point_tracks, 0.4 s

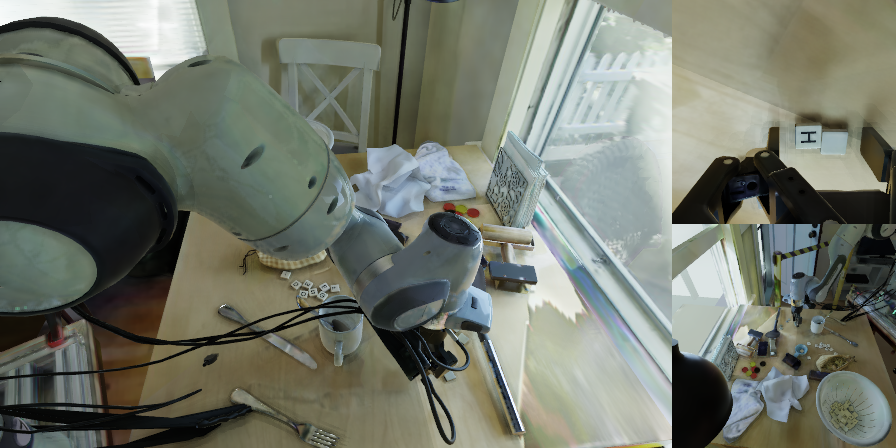R 153 252 727, 1 72 69, -50 -60 63, 62. Camera 694, -2 -73 -68
0: (426.7, 322.5, 0.644)
1: (431.1, 375.4, 0.701)
2: (403.7, 339.8, 0.753)

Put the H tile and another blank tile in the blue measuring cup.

0: (426.3, 321.8, 0.643)
1: (430.8, 375.2, 0.700)
2: (403.3, 339.6, 0.752)
